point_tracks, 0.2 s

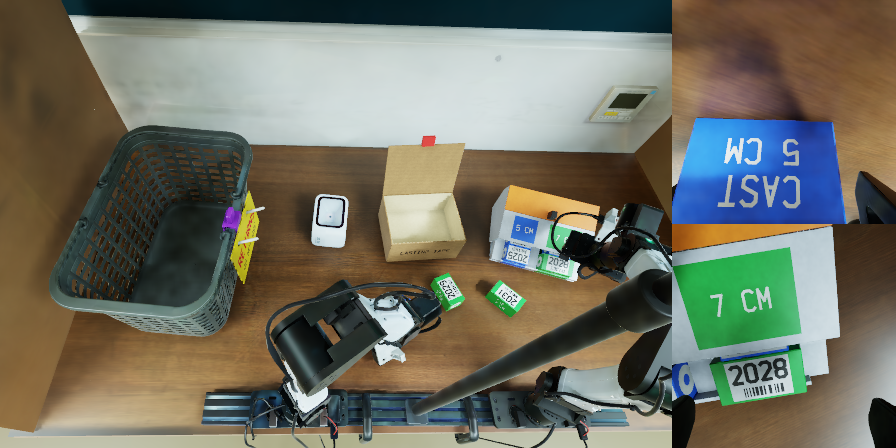R 577 77 929, 18 9 98, 90 38 -20, 89. L 60 215 946, -31 6 95, -85 42 -30, 75. Camera 940, 4 -54 -84
0: (609.9, 256.5, 0.811)
1: (560.6, 247.7, 0.939)
2: (608.6, 266.4, 0.918)
10: (382.5, 324.0, 0.832)
11: (344.1, 324.9, 0.932)
12: (377.7, 305.1, 0.961)

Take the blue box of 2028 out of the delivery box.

0: (609.8, 256.4, 0.811)
1: (560.6, 247.7, 0.940)
2: (608.6, 266.4, 0.918)
10: (383.2, 324.6, 0.828)
11: (344.5, 325.7, 0.927)
12: (378.2, 305.7, 0.957)
